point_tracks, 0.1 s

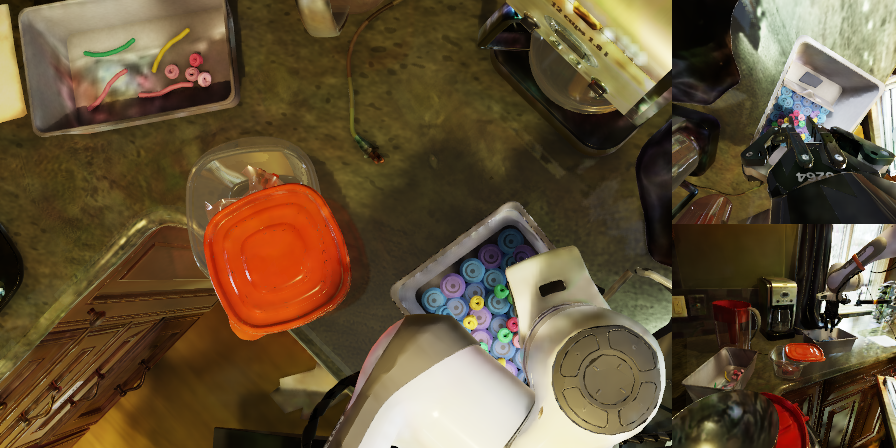R 228 122 863, 17 7 98, -45 89 1, 29. Camera 999, -16 -5 -99
0: (565.1, 348.7, 0.745)
1: (563.5, 319.0, 0.863)
2: (542.4, 360.9, 0.864)

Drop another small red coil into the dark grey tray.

0: (561.1, 353.3, 0.747)
1: (558.7, 321.3, 0.865)
2: (537.5, 363.7, 0.866)
